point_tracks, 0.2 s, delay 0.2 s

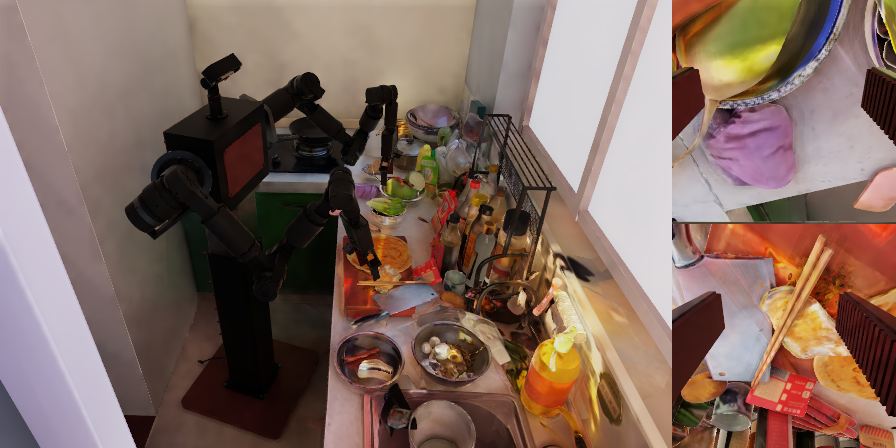R 100 137 1479, 25 71 66, -47 -51 72, 66. L 204 -177 1992, 1 82 58, -34 54 -77, 86. Camera 1084, 0 -83 -56
0: (361.1, 242.4, 1.400)
1: (377.3, 278.5, 1.448)
2: (362.3, 261.8, 1.510)
10: (388.6, 152.7, 1.923)
11: (383.4, 186.1, 1.951)
12: (390.3, 173.6, 2.032)

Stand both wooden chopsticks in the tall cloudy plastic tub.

0: (361.1, 243.7, 1.426)
1: (371.4, 279.9, 1.476)
2: (362.8, 266.5, 1.526)
10: (388.6, 152.8, 1.922)
11: (383.4, 186.1, 1.951)
12: (390.3, 173.6, 2.032)
